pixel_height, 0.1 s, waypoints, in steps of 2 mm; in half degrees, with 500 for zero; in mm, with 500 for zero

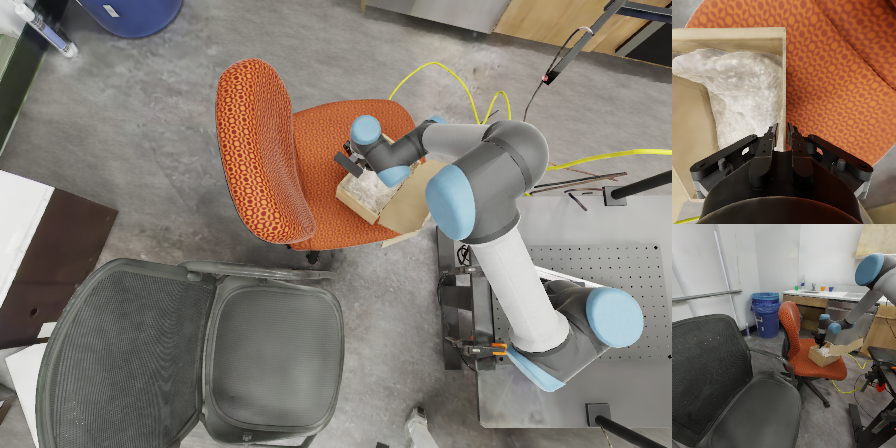R 73 1290 395, 1 100 0, -78 1 63, 16. Camera 1868, 0 99 15, 100 0 0

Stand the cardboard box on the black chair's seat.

R360163289500500501488
